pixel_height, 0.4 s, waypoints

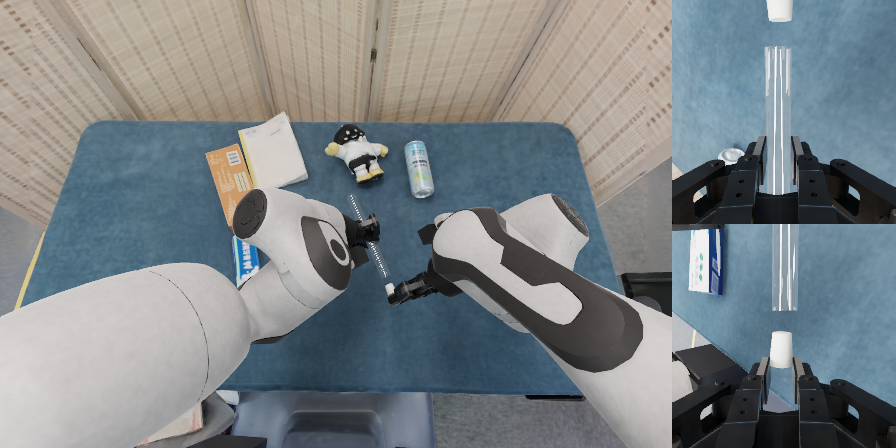R 120 704 154, -55 82 -15, 77 56 29, 18. L 61 707 271, 54 82 20, -77 57 -29, 19. Camera 868, 0 92 40, 100 0 0

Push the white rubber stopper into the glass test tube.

R399292165500500501482 L368242161500500500481
